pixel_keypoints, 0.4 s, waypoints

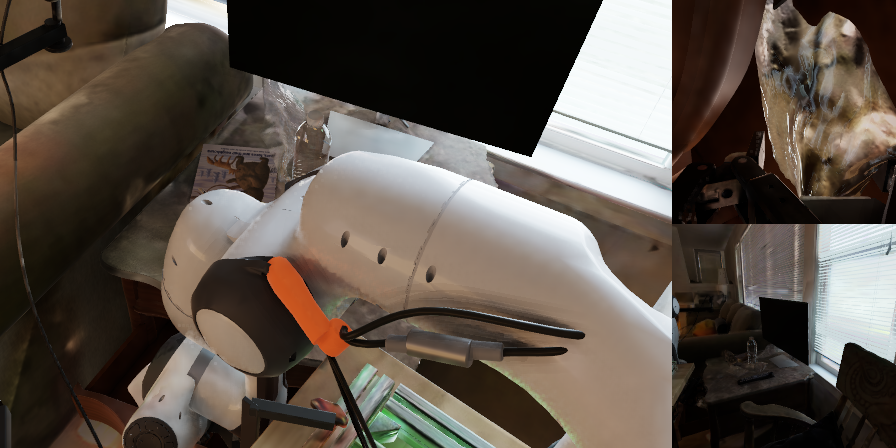R -221 292 1145, 3 6 100, 2 100 -6, 68. Camera 875, 10 -67 -73

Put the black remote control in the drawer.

R352701375363697391359776356
